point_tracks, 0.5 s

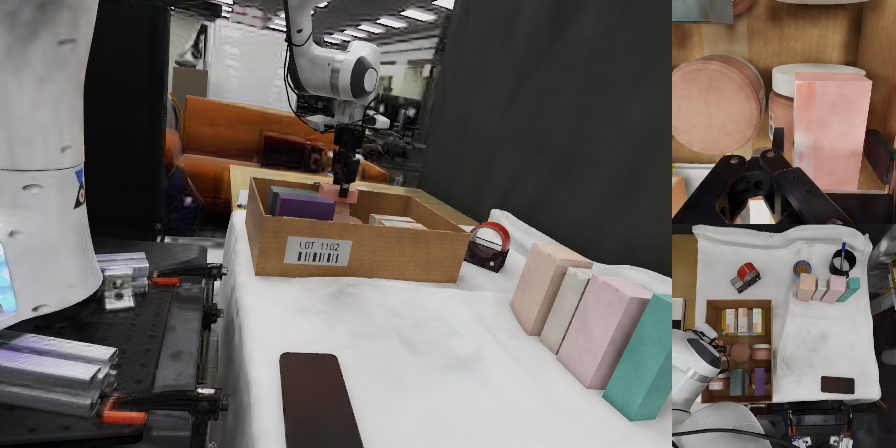R 8 -83 987, -18 94 30, -27 -34 90, 62. Camera 347, 19 -93 -31
0: (348.2, 144.2, 0.952)
1: (344.0, 195.7, 0.950)
2: (334.8, 187.2, 1.024)

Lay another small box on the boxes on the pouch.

0: (348.3, 143.9, 0.952)
1: (341.4, 193.1, 0.970)
2: (337.2, 189.1, 1.004)
